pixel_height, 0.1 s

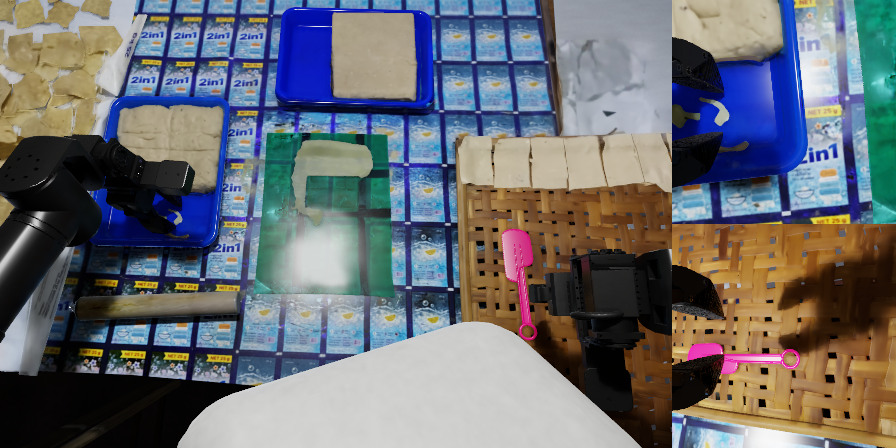R 347 717 126, 24 95 18, -97 24 2, 36. L -317 852 302, 17 98 -2, -14 1 -99, 40. Camera 871, 0 95 32, 100 0 0

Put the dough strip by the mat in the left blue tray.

R558293154 L170212042500500500501
